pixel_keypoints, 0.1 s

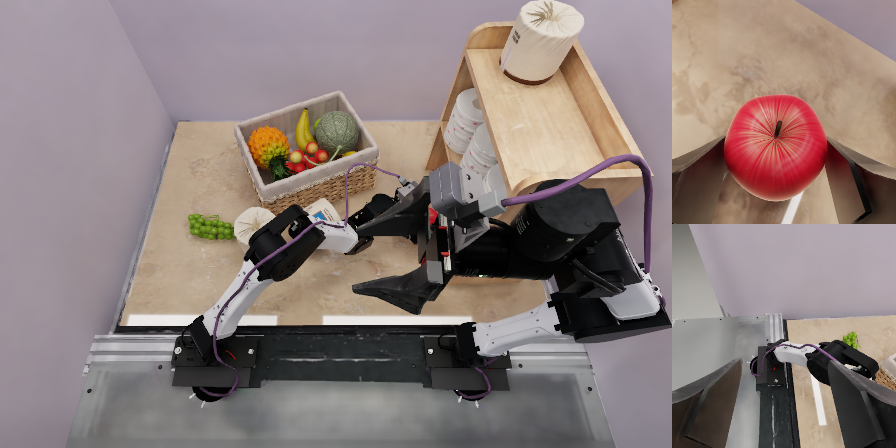R 33 40 435, -100 -5 5, 7 -87 49, 70. L 247 -10 1021, 90 -24 36, 43 60 -68, 73. Camera 945, 0 -48 -88

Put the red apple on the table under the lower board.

R629558500526602502528503497 L557502505601497506591478479
